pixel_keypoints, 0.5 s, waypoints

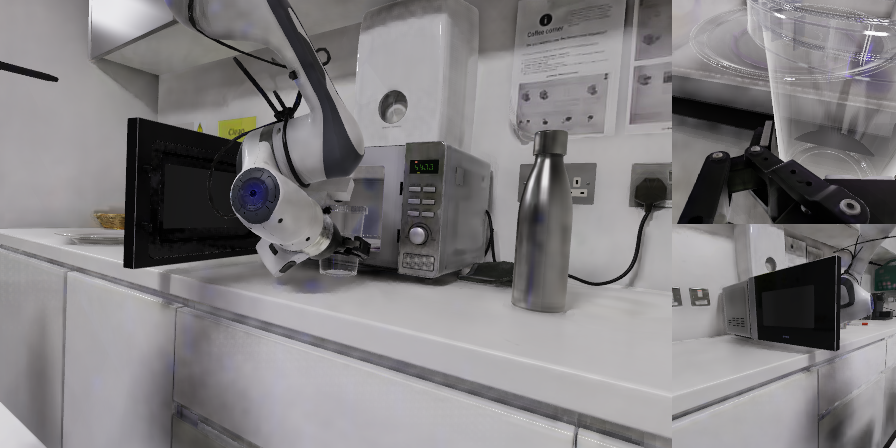R 11 59 814, 33 28 90, 93 6 -36, 88. Camera 131, 5 -100 -4

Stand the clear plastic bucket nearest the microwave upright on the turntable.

R484522500490542491521546509
